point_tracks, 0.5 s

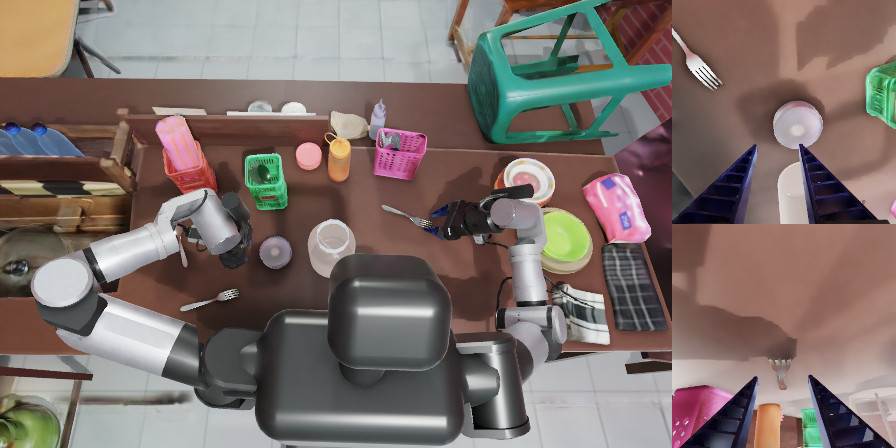R 283 -3 1195, -49 10 87, -43 84 -34, 51. L -233 70 1048, -1 27 96, 20 -94 27, 43. Camera 1144, 1 -37 -93
0: (461.2, 218.5, 1.091)
1: (434.8, 213.2, 1.207)
2: (426.5, 233.0, 1.183)
10: (236.4, 240.2, 0.932)
11: (250.0, 239.3, 1.056)
12: (243.8, 262.3, 1.040)

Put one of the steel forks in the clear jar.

0: (461.1, 218.4, 1.091)
1: (434.9, 213.0, 1.208)
2: (426.4, 233.0, 1.183)
10: (230.9, 229.3, 0.956)
11: (241.0, 234.5, 1.079)
12: (244.3, 256.3, 1.057)
